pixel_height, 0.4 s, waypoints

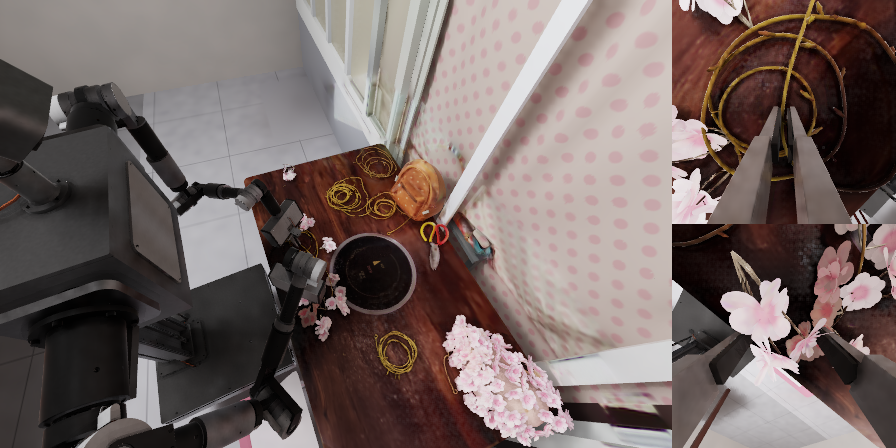R -107 892 274, -2 100 0, 93 2 -37, 55. L -143 951 496, 30 94 -17, -48 -1 -88, 4. Camera 971, 0 85 52, 100 0 0

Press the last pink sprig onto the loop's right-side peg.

R301297075500500500489 L298242020501500500496
